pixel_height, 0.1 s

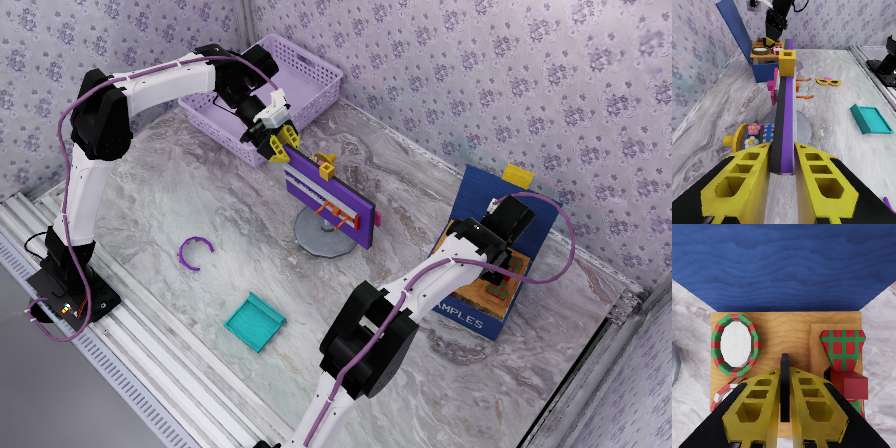R 266 939 559, 21 87 45, 86 6 -51, 7. L -99 883 778, 66 50 -57, -64 -2 -77, 19. Camera 1057, 0 82 57, 100 1 0

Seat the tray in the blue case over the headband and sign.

R478261116500499500493 L289154174500500500501
